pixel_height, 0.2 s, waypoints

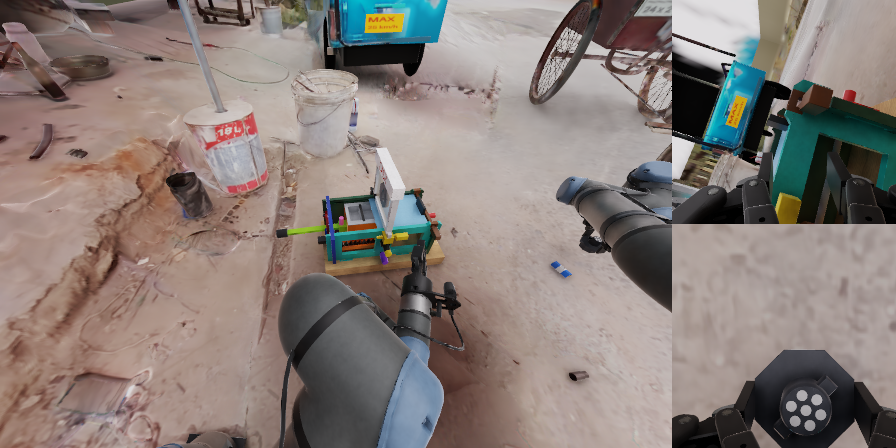R 877 678 490, 23 97 -1, -3 0 -100, 66. L 240 574 408, 32 0 95, 31 95 -11, 39. Camera 750, -2 75 66, 100 3 0

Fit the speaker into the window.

R576237099502504511460 L426244191493520467528
